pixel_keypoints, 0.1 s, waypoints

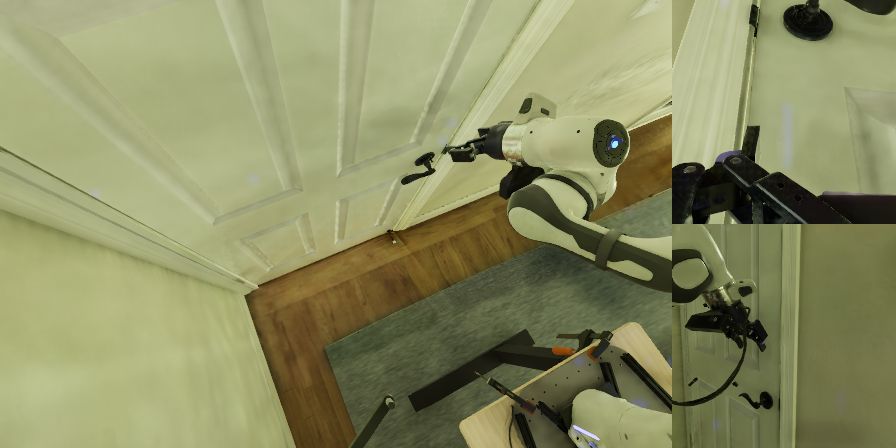R 310 -201 822, -29 -24 93, -86 50 -14, 88. Camera 1021, 0 -29 -96

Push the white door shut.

R666387494645371495612399495
